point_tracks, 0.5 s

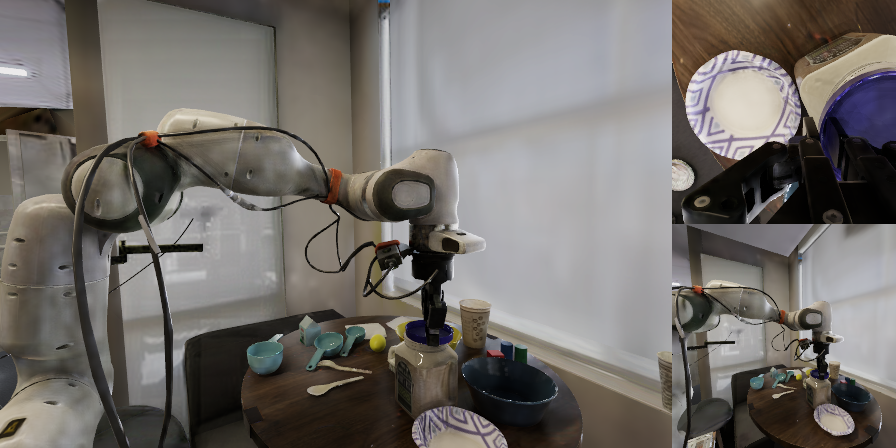R 182 214 618, 1 100 7, 13 -7 99, 14. Camera 427, -2 -100 -7
0: (432.5, 274.8, 0.610)
1: (433.5, 341.2, 0.602)
2: (430.6, 333.8, 0.635)

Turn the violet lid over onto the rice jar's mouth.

0: (436.3, 270.2, 0.573)
1: (429.1, 344.6, 0.570)
2: (436.2, 312.0, 0.657)
